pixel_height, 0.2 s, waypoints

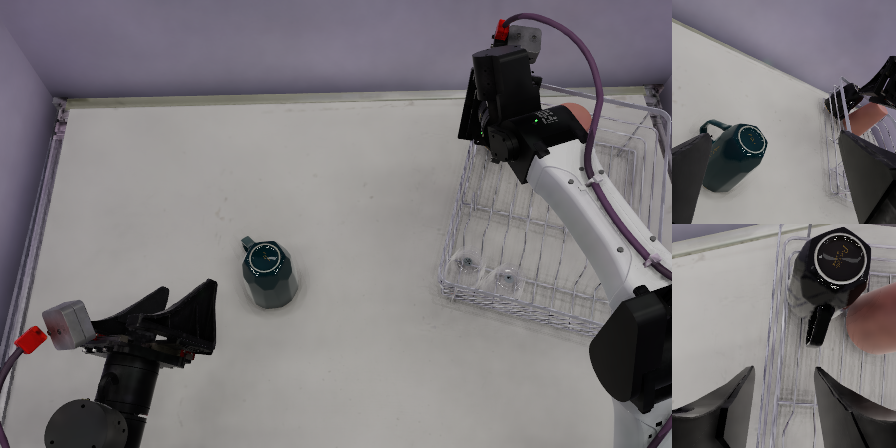R 227 744 538, 16 64 75, 98 -1 -19, 43. L -190 673 242, 13 -5 99, 77 -62 -13, 88. Camera 929, -1 90 44, 100 1 0

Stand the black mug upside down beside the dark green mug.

R513110183501516499499 L180292256500500500500
